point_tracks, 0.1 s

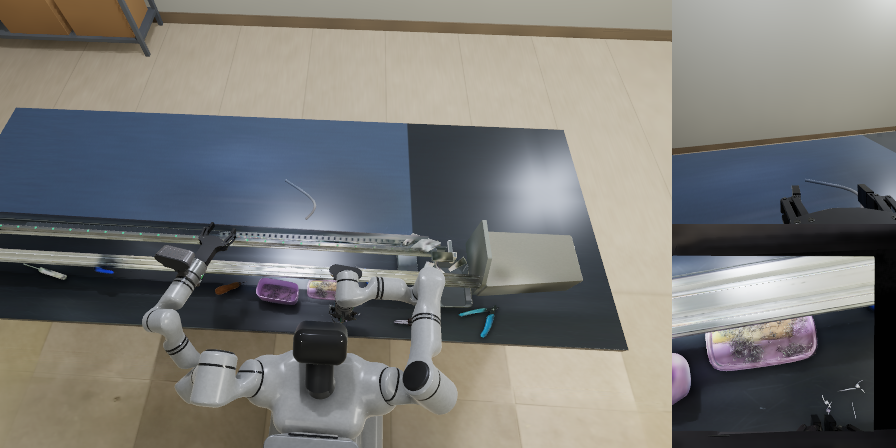R 21 314 1288, -3 47 88, 98 20 -7, 8. L -350 18 1184, 28 -68 67, 96 25 -14, 66. Camera 1325, 0 -47 -88
0: (343.7, 308.2, 1.182)
1: (338.0, 317.1, 1.289)
2: (346.3, 318.9, 1.287)
10: (202.0, 259.0, 1.103)
11: (234.8, 233.4, 1.178)
12: (209.3, 226.4, 1.190)

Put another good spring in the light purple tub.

0: (348.1, 309.9, 1.182)
1: (342.4, 318.7, 1.289)
2: (351.0, 320.7, 1.286)
